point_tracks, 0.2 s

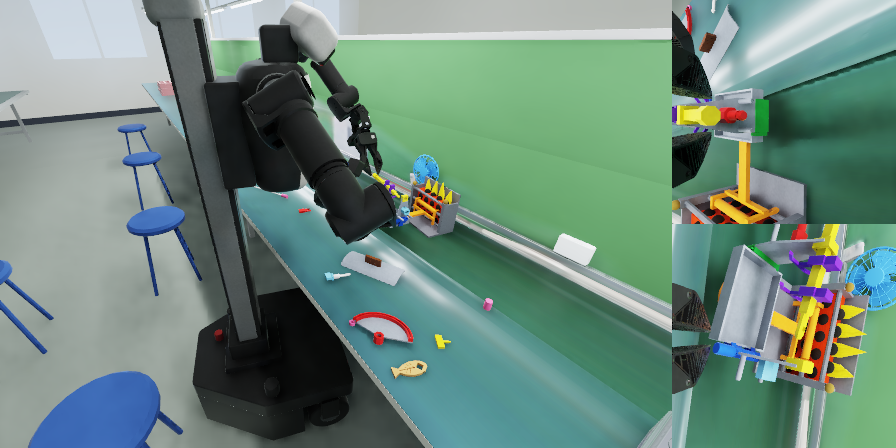R 154 -34 1083, 71 23 67, 59 32 -74, 10. L 155 -210 1255, 24 96 -11, 92 -20 33, 29. Camera 647, 0 -86 -51
0: (357.2, 205.1, 1.003)
1: (376.9, 213.1, 1.094)
2: (382.8, 215.7, 1.072)
10: (366.6, 145.1, 1.269)
11: (379.4, 171.8, 1.263)
12: (368.8, 173.4, 1.247)

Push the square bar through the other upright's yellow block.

0: (357.1, 205.0, 1.003)
1: (376.7, 213.0, 1.094)
2: (382.8, 215.6, 1.072)
10: (366.9, 146.1, 1.268)
11: (379.6, 172.7, 1.262)
12: (369.2, 174.4, 1.246)
